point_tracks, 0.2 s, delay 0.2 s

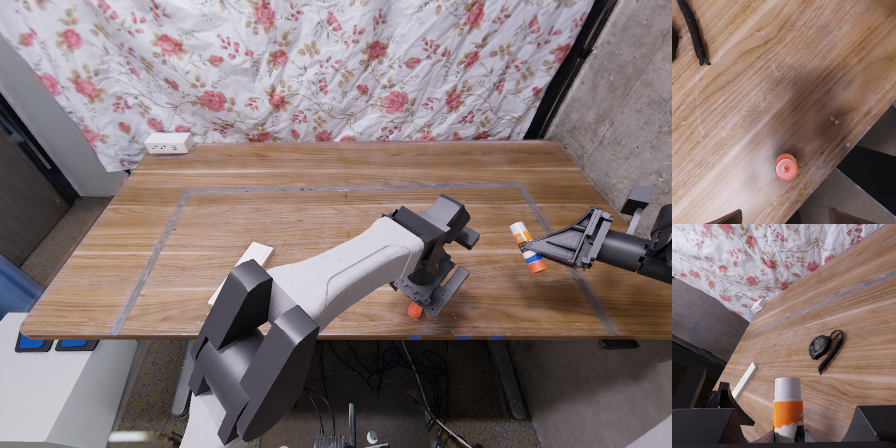R 368 46 594, -73 -32 60, 56 22 80, 23. L 149 149 623, 32 41 86, 69 52 -50, 74. Camera 643, -1 -69 -73
0: (613.2, 275.7, 0.522)
1: (531.9, 246.7, 0.577)
2: (533.4, 250.4, 0.611)
10: (403.6, 285.0, 0.520)
11: (432.0, 315.5, 0.600)
12: (393.1, 285.1, 0.646)

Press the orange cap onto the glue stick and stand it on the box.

0: (613.2, 275.7, 0.522)
1: (532.3, 247.8, 0.586)
2: (533.0, 249.5, 0.602)
10: (408.2, 290.5, 0.563)
11: (434.4, 318.1, 0.642)
12: (397.5, 289.4, 0.689)
